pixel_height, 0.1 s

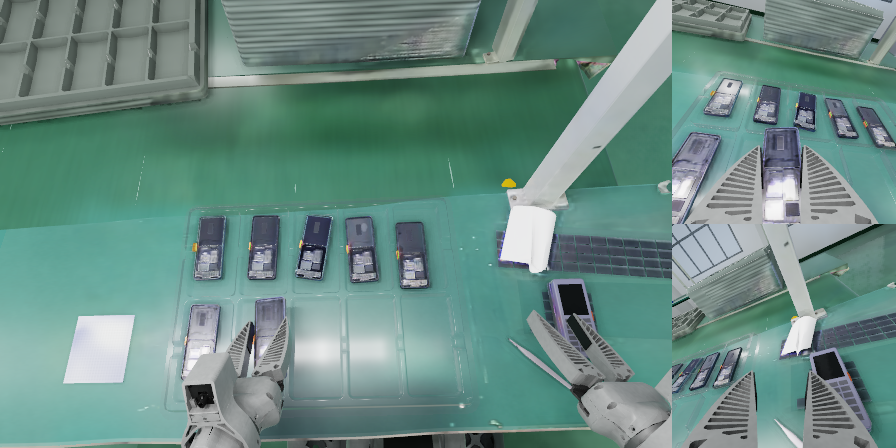R 300 647 109, -23 52 83, 92 39 1, 68. L -141 660 105, 7 65 76, 98 -18 6, 50. Camera 732, -5 92 39, 100 5 0

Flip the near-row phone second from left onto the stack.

R532325092500502535501 L298321085500502460489
